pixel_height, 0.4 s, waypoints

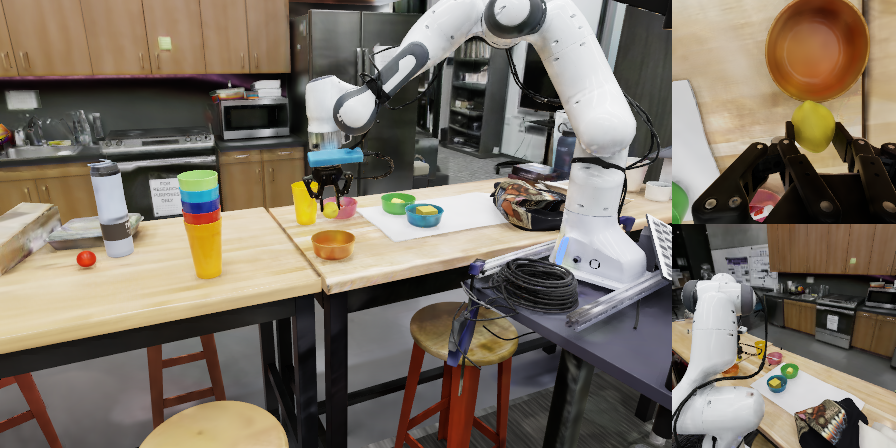R -20 395 1188, 6 100 2, -98 6 -20, 42. Camera 510, 0 35 94, 100 1 0

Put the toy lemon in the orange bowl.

R336209121497503506460
